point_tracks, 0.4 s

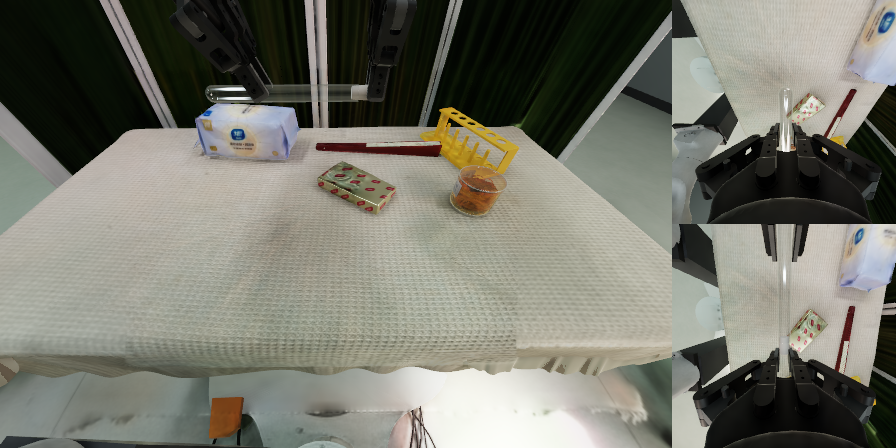R 50 -176 297, -6 68 73, -1 -73 68, 13. L -99 -177 296, 42 61 67, -1 -74 68, 19. Camera 337, 0 -68 -73
0: (401.7, -73.3, 0.209)
1: (378.3, 85.3, 0.285)
2: (375.0, 76.6, 0.308)
10: (168.7, -55.1, 0.216)
11: (258.7, 75.1, 0.309)
12: (251.8, 85.6, 0.283)

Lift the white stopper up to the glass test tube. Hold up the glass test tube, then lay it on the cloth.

0: (367.2, -72.8, 0.210)
1: (352.5, 83.6, 0.290)
2: (351.6, 78.4, 0.304)
10: (196.2, -56.2, 0.215)
11: (276.9, 76.8, 0.303)
12: (274.2, 82.3, 0.289)
